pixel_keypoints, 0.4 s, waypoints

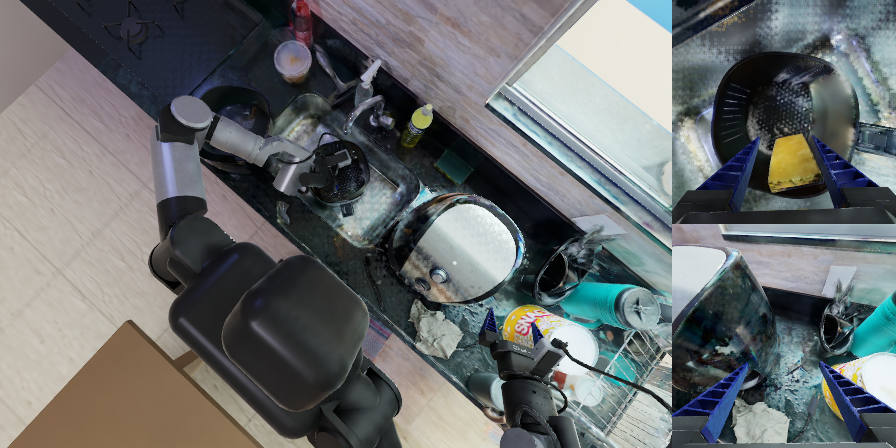R 418 224 740, 25 -71 66, 94 33 0, 103. L -12 -166 1065, 38 -11 92, 40 91 -6, 77. Camera 1153, 1 -12 -99

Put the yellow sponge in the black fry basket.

L473433477497457479479415486
